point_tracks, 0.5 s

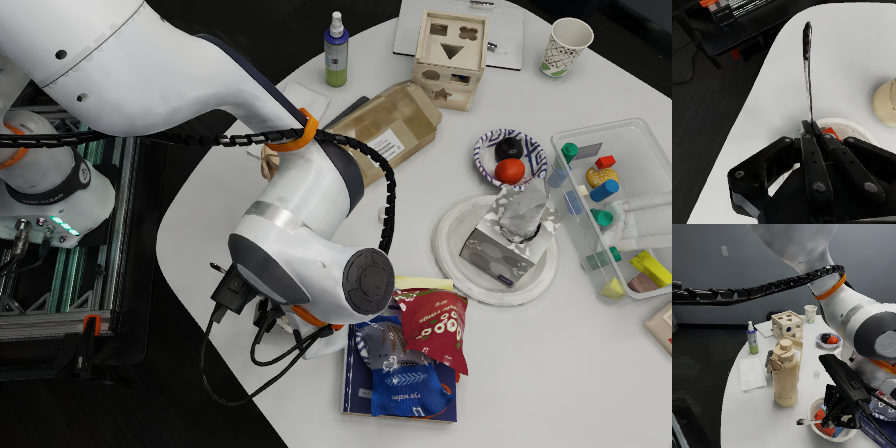R -114 112 817, -44 15 88, 46 -81 37, 4. Camera 909, 0 -43 -90
0: (292.9, 290.4, 0.711)
1: (262.3, 299.3, 0.812)
2: (269.8, 286.5, 0.821)

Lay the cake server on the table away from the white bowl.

0: (245.7, 266.2, 0.678)
1: (230.7, 292.6, 0.779)
2: (239.3, 283.3, 0.789)
